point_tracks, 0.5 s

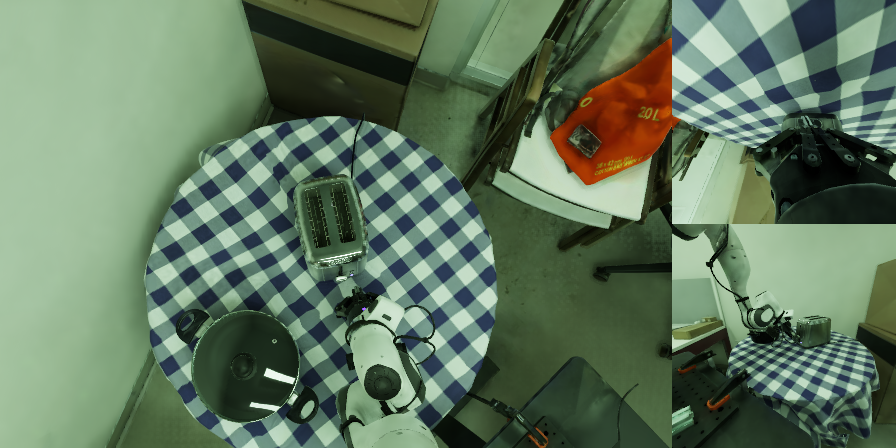R 51 164 1191, -9 -35 93, -98 20 -2, 0. Camera 1265, 0 -20 -98
0: (364.3, 317.4, 1.080)
1: (361.0, 290.5, 1.192)
2: (353.0, 292.2, 1.191)

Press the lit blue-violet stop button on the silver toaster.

0: (362.9, 310.2, 1.100)
1: (358.9, 284.7, 1.212)
2: (351.0, 286.4, 1.212)
